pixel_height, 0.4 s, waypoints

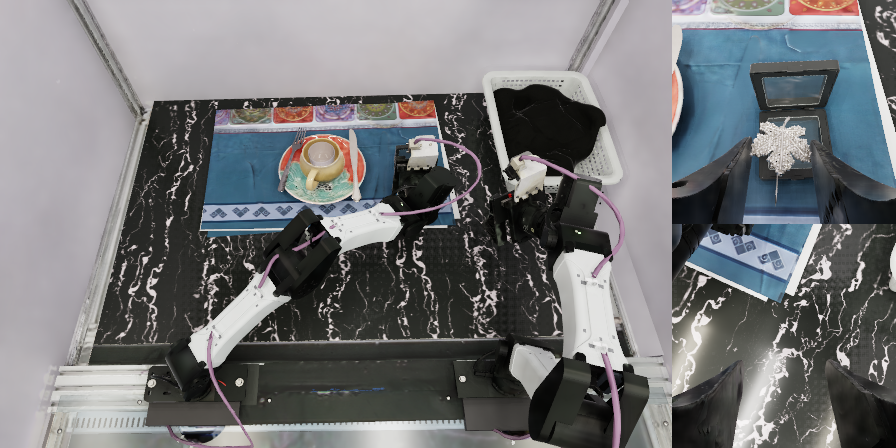R 304 810 477, -35 59 73, 90 1 44, 58. L 149 909 672, -5 23 97, 100 1 5, 40. Camera 982, -2 87 50, 100 3 0

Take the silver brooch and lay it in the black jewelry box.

R500218172500500500499 L412168056499496500487
